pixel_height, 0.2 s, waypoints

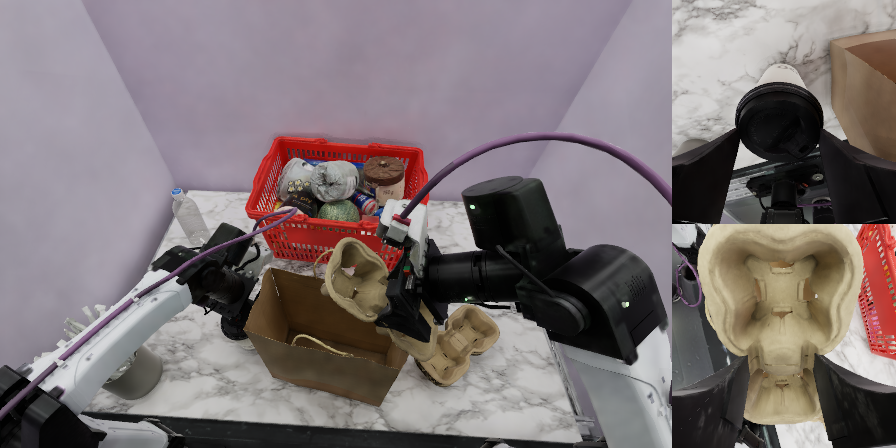R 73 421 219, -79 56 26, 32 1 95, 61. L -209 683 318, 13 95 28, 91 0 -42, 77. Camera 833, 0 76 65, 100 -1 0

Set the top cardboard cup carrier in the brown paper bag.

R378295418502495505495 L240313150500500500497
